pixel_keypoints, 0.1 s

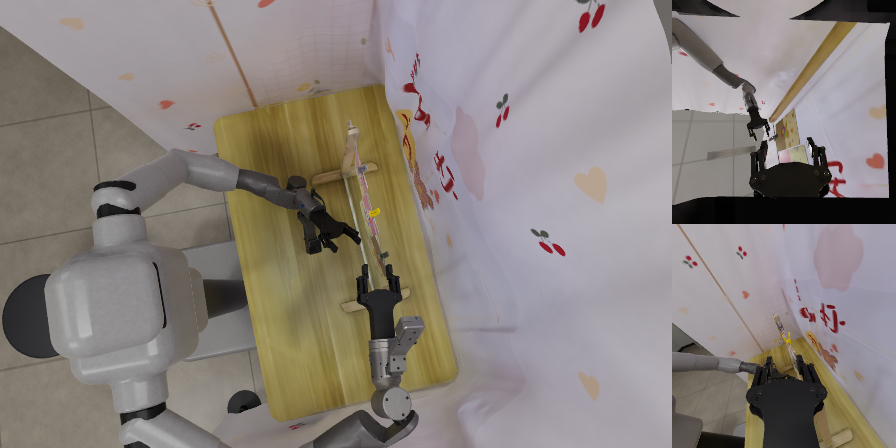R 85 96 923, -6 -95 32, 96 3 27, 45. L 26 53 1163, 58 59 -56, 79 -23 57, 72. Camera 1446, 0 -12 -99

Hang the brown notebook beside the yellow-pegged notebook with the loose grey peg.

R544659500523570500555570502 L484490502524521503494536500
